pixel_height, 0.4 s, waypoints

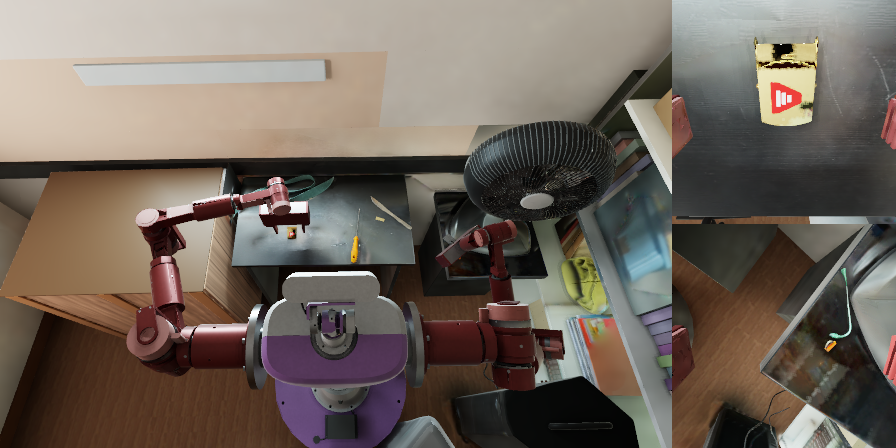R 387 1217 528, -2 96 28, 79 -16 59, 92. L -194 1183 606, 1 100 1, 100 -1 2, 92. Camera 1358, -2 88 47, 100 2 0

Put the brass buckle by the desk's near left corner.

R450251141500500500500 L291233143500500500466
